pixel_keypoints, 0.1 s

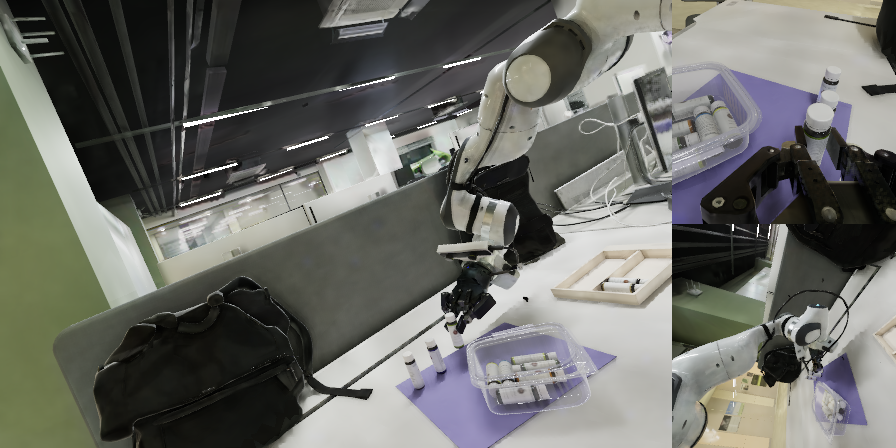R 269 231 752, -53 68 -50, -58 14 80, 23. Camera 431, -37 -93 -5

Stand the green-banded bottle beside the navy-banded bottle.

R635600499624664511616663486
